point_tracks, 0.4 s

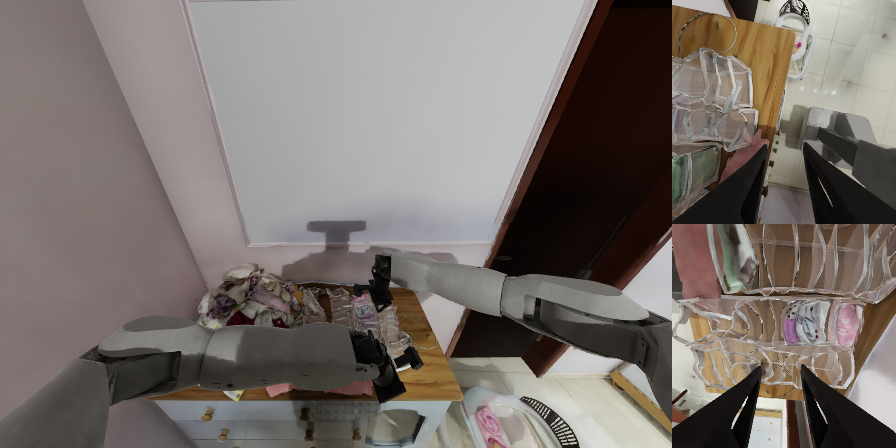R 166 328 760, -6 90 44, -12 -44 89, 46. L 158 452 529, 43 76 49, 21 44 -87, 41. Base. Camera 799, -1 -89 -45
0: (381.8, 282.6, 0.708)
1: (379.6, 312.2, 0.731)
2: (374.5, 298.6, 0.790)
10: (378.6, 368.3, 0.470)
11: (397.6, 398.2, 0.503)
12: (387.3, 372.2, 0.556)
base: (0.000, 0.000, 0.000)

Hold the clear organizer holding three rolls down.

0: (381.8, 282.6, 0.708)
1: (379.6, 312.2, 0.731)
2: (374.5, 298.7, 0.789)
10: (378.5, 368.3, 0.470)
11: (397.5, 398.2, 0.503)
12: (387.2, 372.1, 0.556)
base: (0.020, -0.001, 0.006)
